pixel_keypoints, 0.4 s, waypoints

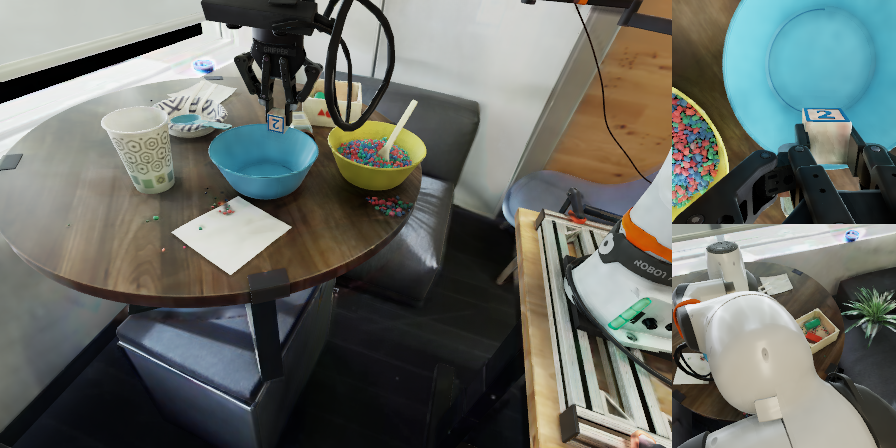R -95 -180 582, -8 79 61, -98 -19 11, 29. Camera 359, 9 -75 -65

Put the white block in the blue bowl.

R437272549444382546433378542
